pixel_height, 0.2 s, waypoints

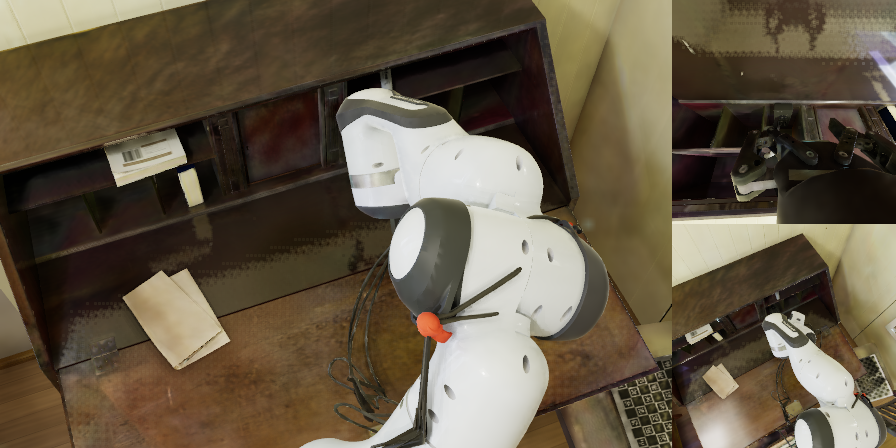R 66 1093 865, -28 74 61, -92 -3 -38, 88. Camera 1198, -1 83 56, 100 1 0

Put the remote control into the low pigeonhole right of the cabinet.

R382166110500500497499
